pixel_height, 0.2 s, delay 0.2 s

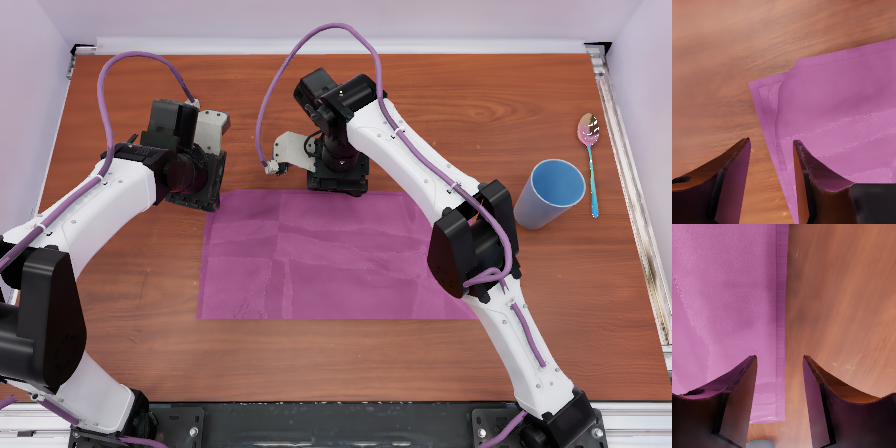R 30 801 413, -10 99 3, 0 -3 100, 36. L -228 791 377, 10 91 41, 97 1 -25, 30. Camera 851, 0 92 38, 100 0 0

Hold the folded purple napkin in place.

R354183047500500500501 L210202048500499499498
